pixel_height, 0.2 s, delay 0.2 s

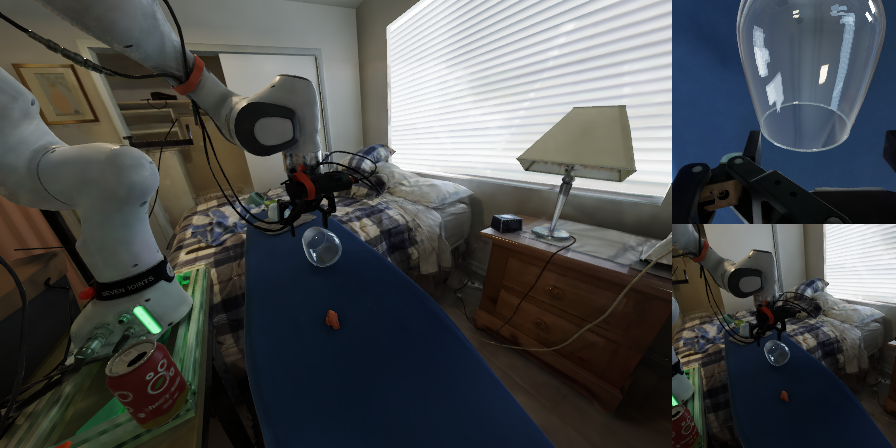R -97 230 529, -10 98 17, -91 -2 -42, 87. Camera 289, -4 38 92, 99 11 0

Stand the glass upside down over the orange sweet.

R312234045528500510500
